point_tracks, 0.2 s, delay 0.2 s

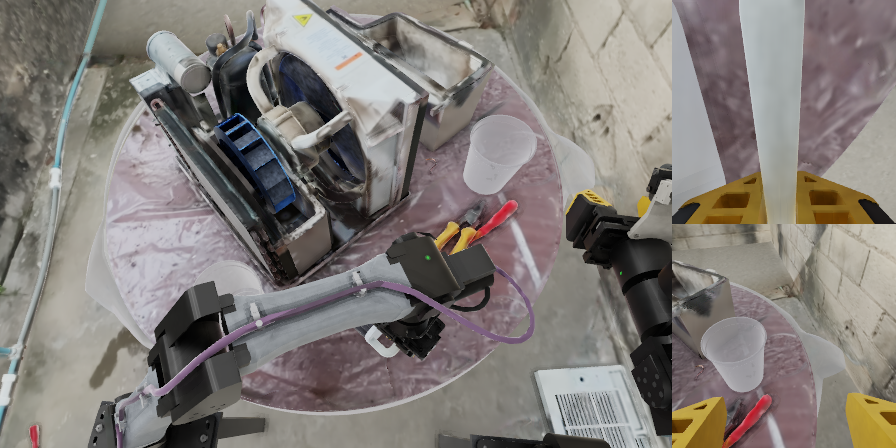R 349 -28 499, 19 -70 69, 98 14 -12, 59. L 108 183 643, 7 56 82, 71 55 -44, 9. Camera 736, -5 -43 -90
0: (651.0, 278.2, 0.417)
1: (583.3, 197.5, 0.504)
2: (650.8, 205.9, 0.495)
10: (409.4, 308.9, 0.545)
11: (410.8, 344.3, 0.637)
12: (396.7, 332.2, 0.650)

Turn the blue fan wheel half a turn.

0: (651.0, 278.1, 0.417)
1: (583.3, 197.4, 0.504)
2: (650.8, 205.9, 0.495)
10: (406.4, 317.6, 0.570)
11: (399.6, 351.4, 0.662)
12: (390.2, 343.1, 0.670)
